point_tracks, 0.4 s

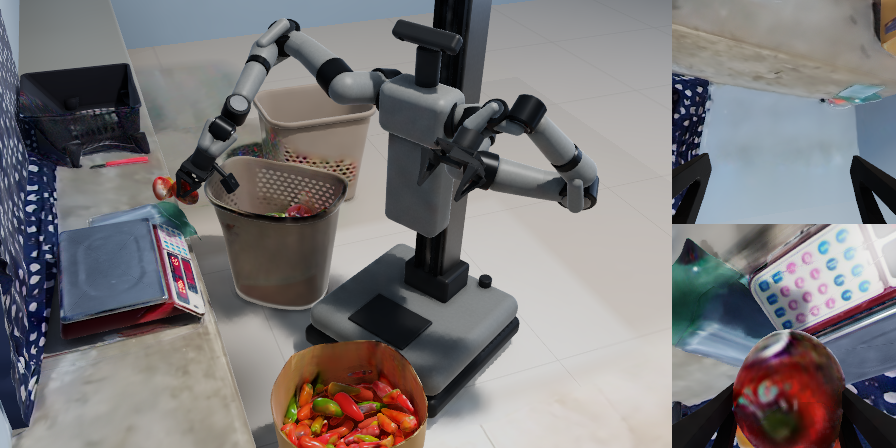R -384 -85 1809, -52 72 46, -21 42 -88, 57. L 212 -73 1451, -52 85 -11, 73 37 -57, 89. Base. Camera 1594, 0 -83 -56
0: (205.8, 154.7, 1.753)
1: (191.2, 185.0, 1.843)
2: (179.3, 196.5, 1.775)
10: (468.6, 139.2, 1.464)
11: (461.5, 197.5, 1.420)
12: (418.1, 179.1, 1.482)
base: (0.000, 0.000, 0.000)

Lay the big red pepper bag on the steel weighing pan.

0: (185.8, 164.4, 1.723)
1: (166.8, 193.2, 1.806)
2: (161.9, 207.9, 1.746)
